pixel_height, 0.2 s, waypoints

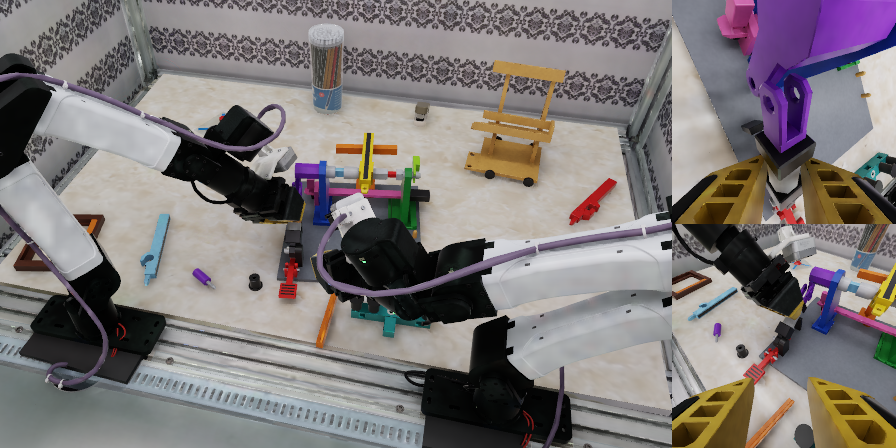R -3 611 563, -48 42 77, 85 0 53, 37. L -79 680 708, 59 77 22, 78 -49 -40, 22. Camera 755, 0 70 71, 100 1 0

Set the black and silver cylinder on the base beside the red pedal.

R336252144500500500501 L291218073495501500478
